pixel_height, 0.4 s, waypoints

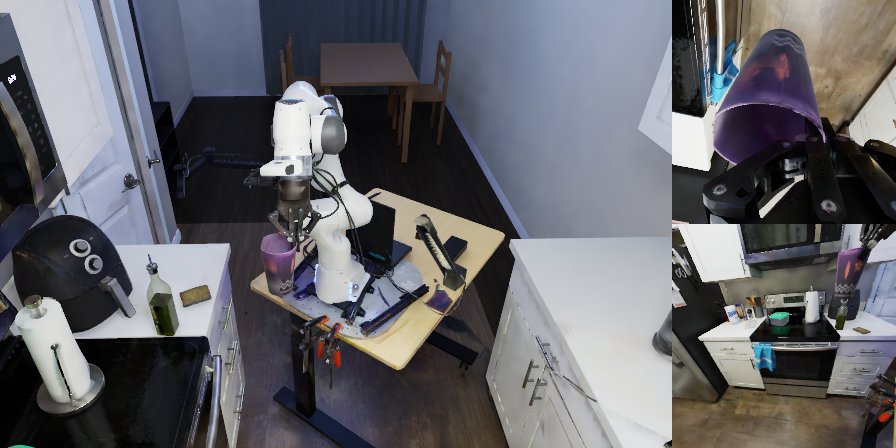R -98 720 970, 1 90 -44, 97 10 23, 6. Camera 1160, 0 56 83, 100 0 0

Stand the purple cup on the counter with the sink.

R359218499501437499494
